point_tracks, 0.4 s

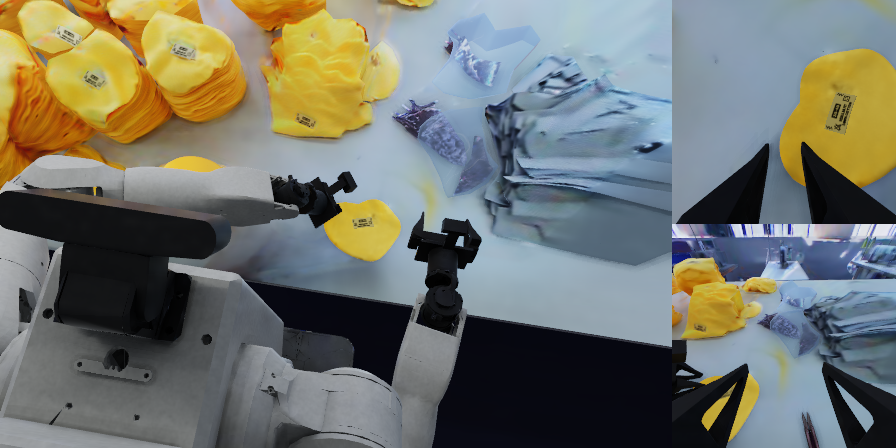R 227 -6 1022, 17 -77 62, 98 18 -5, 89. L -5 -46 1217, 45 4 89, 44 86 -26, 37. Camera 1167, 0 -29 -96
0: (442.4, 268.6, 0.948)
1: (418.6, 216.7, 1.025)
2: (470.4, 225.9, 1.019)
10: (310.1, 201.5, 1.110)
11: (339.1, 215.3, 1.210)
12: (328.9, 195.7, 1.225)

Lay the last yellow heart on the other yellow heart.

10: (310.1, 201.5, 1.110)
11: (335.7, 208.8, 1.215)
12: (332.2, 202.0, 1.220)
